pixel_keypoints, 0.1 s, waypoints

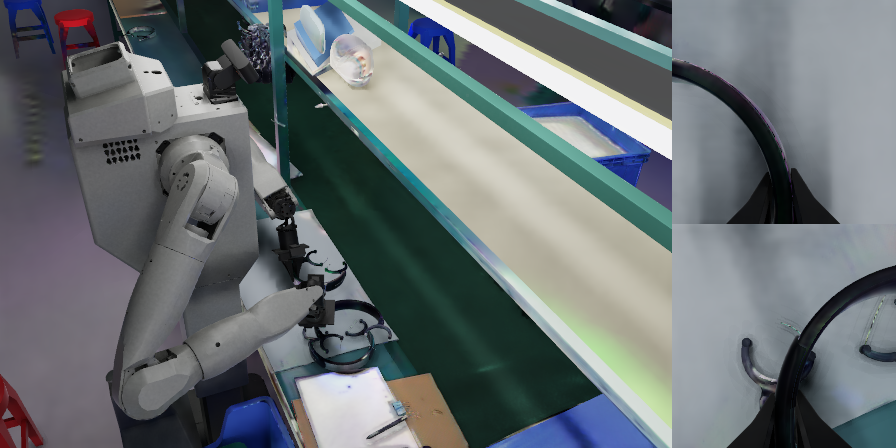R -52 261 1766, 3 41 91, 100 2 -4, 12. L -123 159 1960, 15 98 13, -94 18 -29, 12. Camera 1304, 0 -83 -56

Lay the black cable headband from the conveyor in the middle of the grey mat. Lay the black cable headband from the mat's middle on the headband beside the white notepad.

R480637510478656509486656510 L453531508456590508462588507
